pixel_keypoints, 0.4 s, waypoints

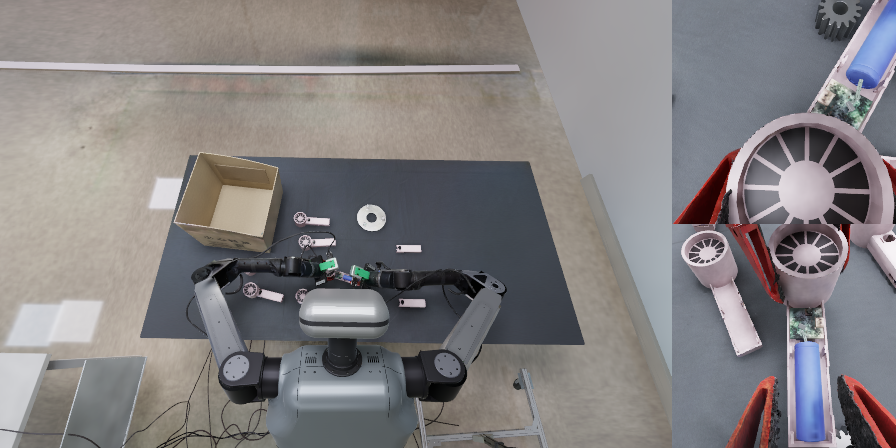R 71 215 1128, -70 9 71, 28 -88 39, 33. L -29 194 1172, 54 19 82, 25 89 -37, 57. Camera 1246, 2 -39 -92

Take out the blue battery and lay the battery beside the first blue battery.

R540582526515588527517573522 L475569499494578506492565493
